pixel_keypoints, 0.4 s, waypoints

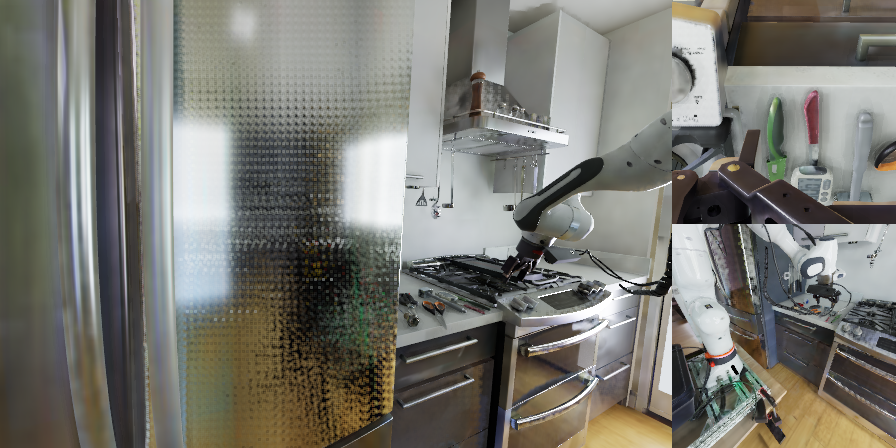R 622 202 954, -19 88 43, -90 1 -43, 88. Camera 429, 3 -100 -9

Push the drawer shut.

R692544491683585489666590493
